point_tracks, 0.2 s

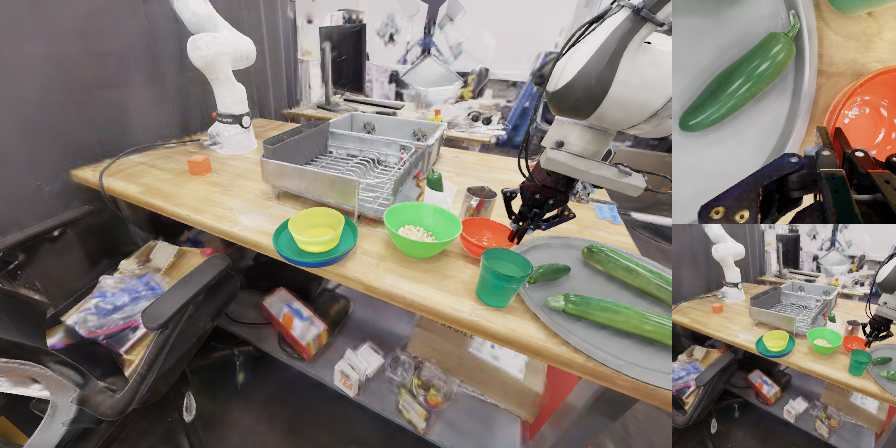R 358 26 585, -25 86 44, -91 -37 19, 6. Camera 390, 1 -84 -54
0: (550.8, 181.1, 0.533)
1: (522.9, 239.4, 0.583)
2: (509.4, 234.5, 0.588)

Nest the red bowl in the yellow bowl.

0: (576.6, 155.7, 0.486)
1: (542.3, 220.9, 0.537)
2: (531.0, 217.0, 0.540)
